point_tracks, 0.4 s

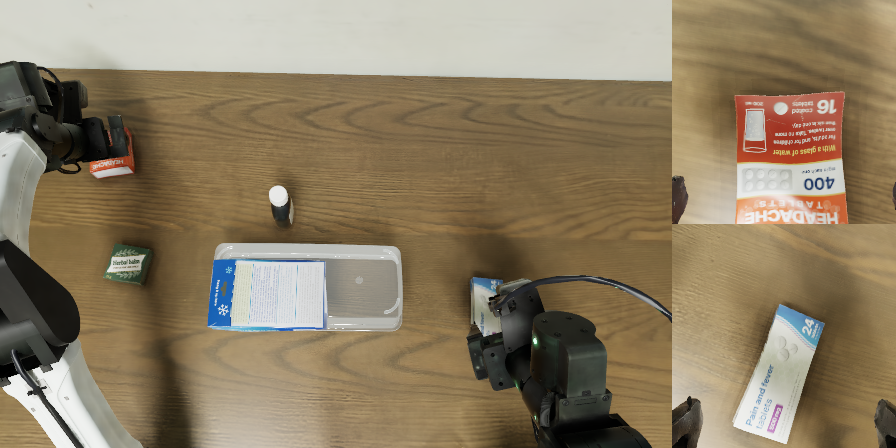R 242 142 624, 4 -30 95, 95 -29 -14, 81. L -429 -144 786, -10 -15 98, 98 -18 7, 94. Camera 765, 0 -34 -94
0: (539.3, 377.3, 0.510)
1: (470.6, 333.0, 0.631)
2: (541.8, 314.5, 0.617)
10: (61.8, 141.5, 0.668)
11: (128.8, 138.6, 0.790)
12: (63.9, 149.3, 0.782)

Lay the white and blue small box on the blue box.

0: (534.1, 363.3, 0.538)
1: (468.4, 321.2, 0.657)
2: (536.6, 318.0, 0.651)
10: (61.9, 141.5, 0.668)
11: (129.1, 138.6, 0.790)
12: (63.7, 149.3, 0.782)
